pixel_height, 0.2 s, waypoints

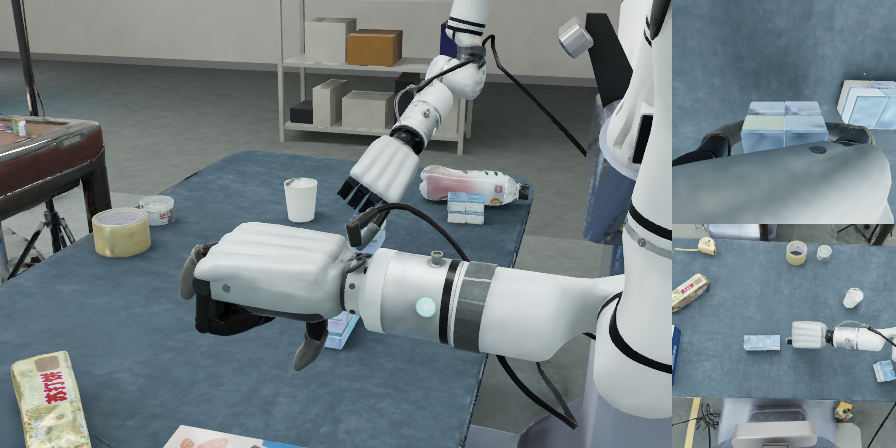R 47 398 984, -24 97 7, -26 0 -96, 63, tips -1 88 133, -11 141 144, -16 84 81, -32 81 71, -50 77 73. L -76 295 525, -22 75 62, -86 -45 23, 98, tips 14 72 137, 26 159 141, 29 87 84, 40 81 67, 53 86 53. Camera 474, 0 36 93, 100 0 0

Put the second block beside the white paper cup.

R366233077500500500486 L245325179500500500501i500500500
